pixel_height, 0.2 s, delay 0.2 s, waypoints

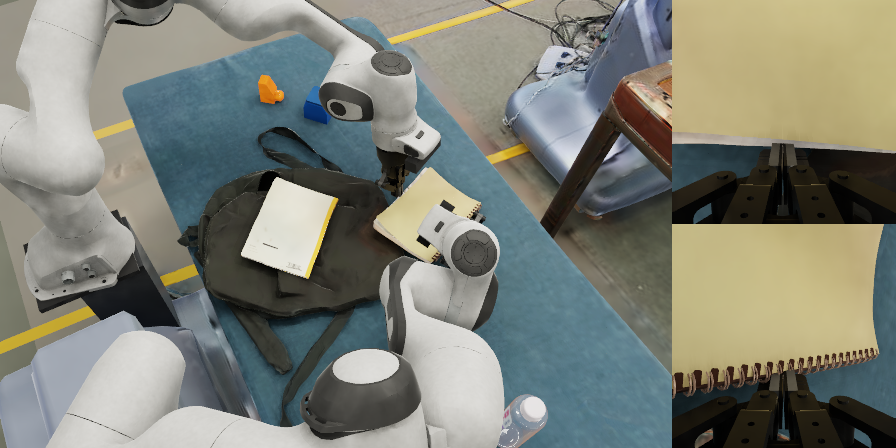R 259 1005 616, 15 80 58, 54 -56 63, 2. L 133 994 733, 12 99 -10, -60 -1 -80, 1. Camera 1048, 0 84 54, 100 0 0

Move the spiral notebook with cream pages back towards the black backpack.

R456235046500504498498 L393189057502506500499
